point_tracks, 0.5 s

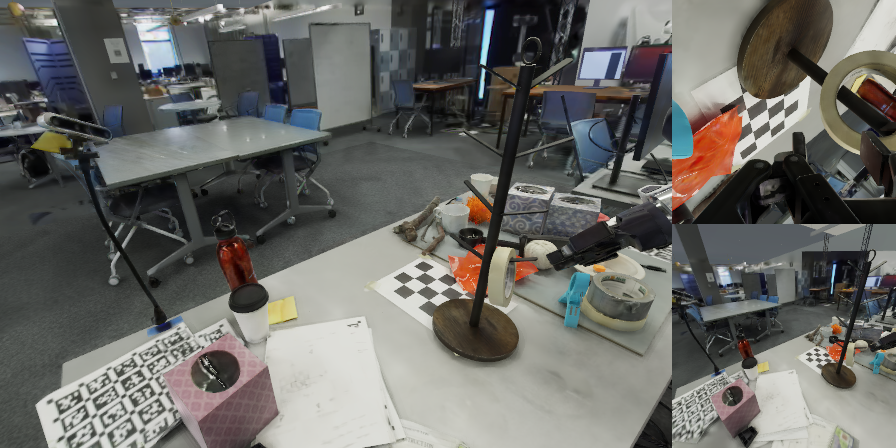R 416 71 619, -75 47 47, -65 -35 -68, 45. Camera 542, -6 -89 -46
0: (631.5, 232.3, 0.563)
1: (560.3, 266.2, 0.641)
2: (553.7, 256.7, 0.597)

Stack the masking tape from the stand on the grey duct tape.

0: (629.9, 252.0, 0.558)
1: (554.7, 280.2, 0.634)
2: (551.0, 271.4, 0.587)
